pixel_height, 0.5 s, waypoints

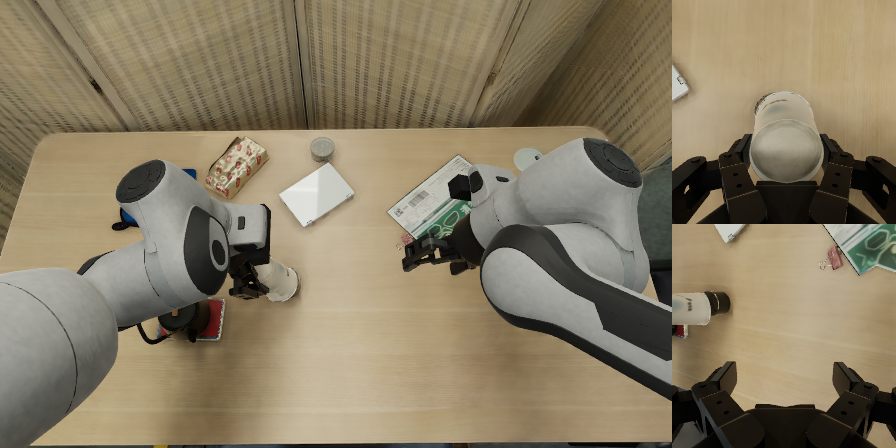R 148 677 239, -39 92 -2, 92 39 6, 85. L -144 761 259, 29 96 -3, 4 -4 -100, 57. Camera 880, -1 91 42, 100 1 0

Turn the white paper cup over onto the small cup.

R432266207499502499501 L267269115503499504500
